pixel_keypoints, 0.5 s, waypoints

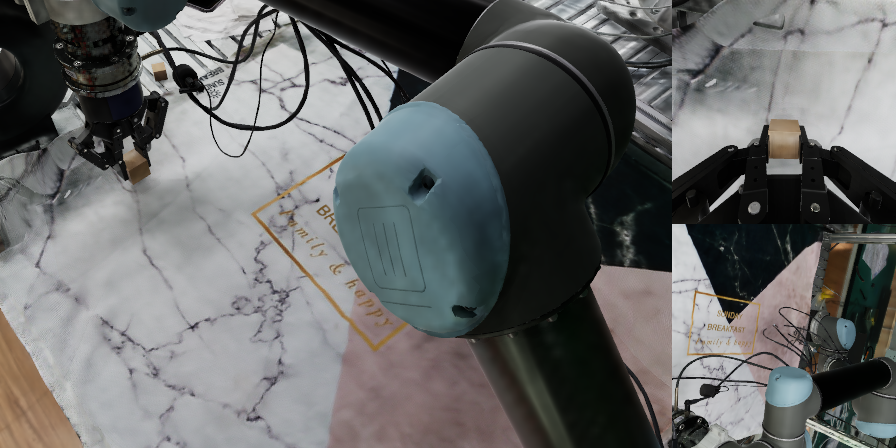R -278 -82 902, -4 59 81, 70 -56 45, 30. Camera 728, 4 -59 -81

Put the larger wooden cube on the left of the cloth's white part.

R280324510294425516306414502
